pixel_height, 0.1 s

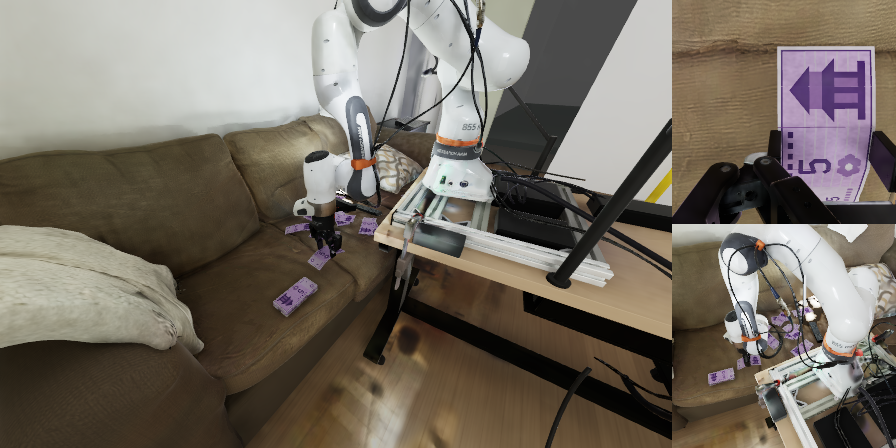R -34 534 626, 5 100 1, 71 -3 -71, 62. Camera 779, 0 56 83, 100 0 0

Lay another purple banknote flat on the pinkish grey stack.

R309265246500493504460
